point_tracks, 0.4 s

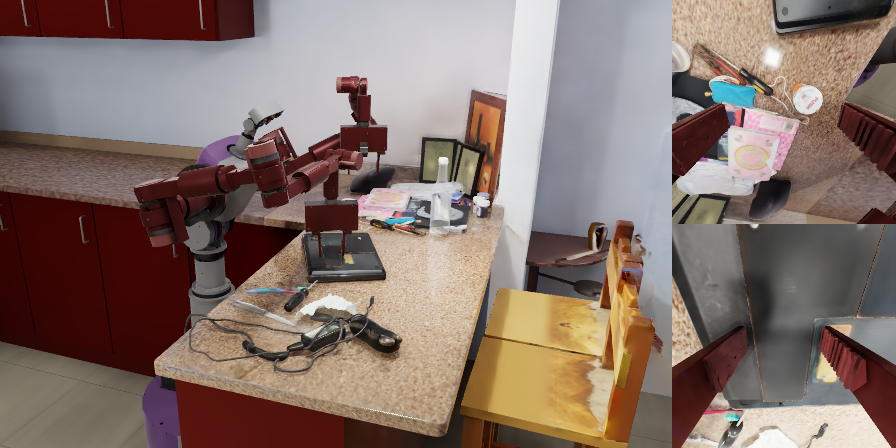R -14 85 1894, 0 94 34, 100 -4 9, 63. L 96 -189 2157, 0 94 34, -100 0 -1, 92. Camera 778, 0 -94 -34
0: (331.3, 214.7, 1.853)
1: (318.2, 251.8, 1.890)
2: (344.8, 250.8, 1.897)
10: (363.6, 136.9, 2.116)
11: (347.3, 170.5, 2.156)
12: (379.0, 170.4, 2.157)

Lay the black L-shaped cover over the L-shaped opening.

0: (331.0, 209.3, 1.846)
1: (318.0, 246.6, 1.883)
2: (344.5, 245.5, 1.890)
10: (363.6, 136.8, 2.116)
11: (347.4, 170.5, 2.156)
12: (379.0, 170.3, 2.157)
